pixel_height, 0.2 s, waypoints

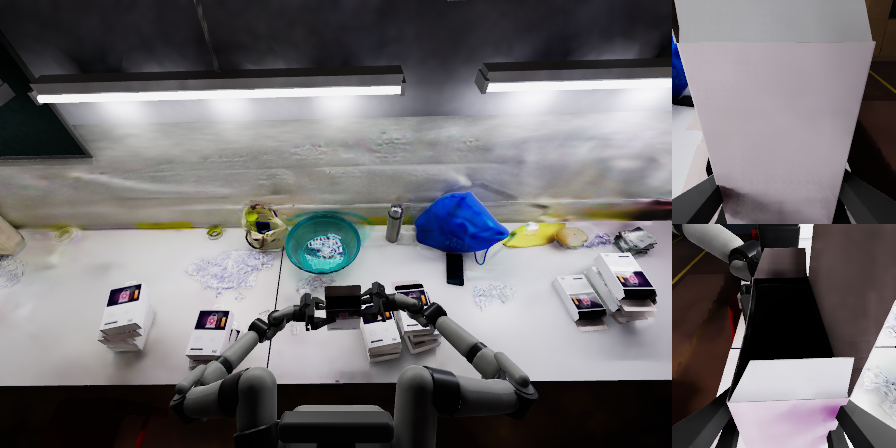R 40 995 493, -97 24 1, 1 1 100, 47. L -40 1040 490, 100 6 0, 0 0 -100, 47. Camera 1289, -2 76 65, 100 3 0

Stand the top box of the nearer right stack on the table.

R356307294501500500491 L333314248500501500491
